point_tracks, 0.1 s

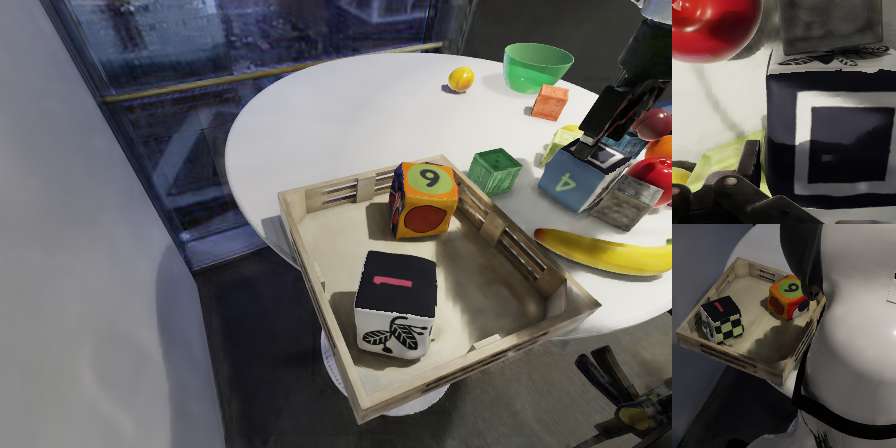R 392 -114 487, -1 69 72, -84 38 -37, 88. Camera 358, 1 -69 -73
0: (653.1, 65.3, 0.401)
1: (614.6, 138.3, 0.508)
2: (575.6, 159.5, 0.467)

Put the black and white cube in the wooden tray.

0: (650.0, 78.1, 0.408)
1: (612.8, 147.4, 0.515)
2: (573.5, 168.9, 0.475)
